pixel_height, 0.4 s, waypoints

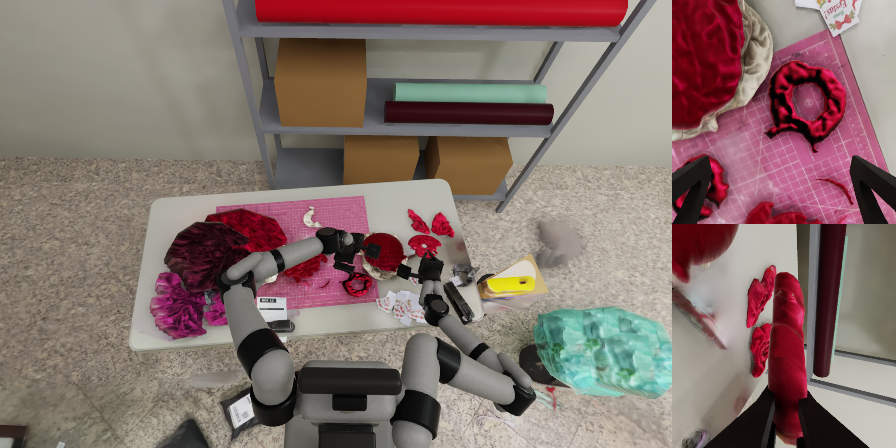R 319 1221 559, 7 37 93, 4 -93 37, 10. L 65 1211 534, 28 96 -9, -31 0 -95, 89. Camera 1344, 0 87 49, 100 0 0

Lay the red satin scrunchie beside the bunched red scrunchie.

R438252089497518499494 L361265108502489503501
